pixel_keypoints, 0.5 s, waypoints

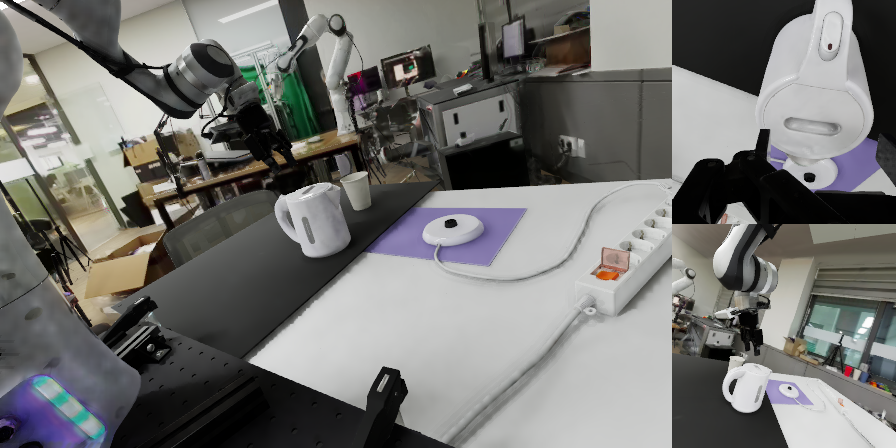R -124 -139 866, 56 82 7, 36 -33 87, 79. Camera 379, -28 -89 -35

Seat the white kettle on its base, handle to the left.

R415358496428432515454411507
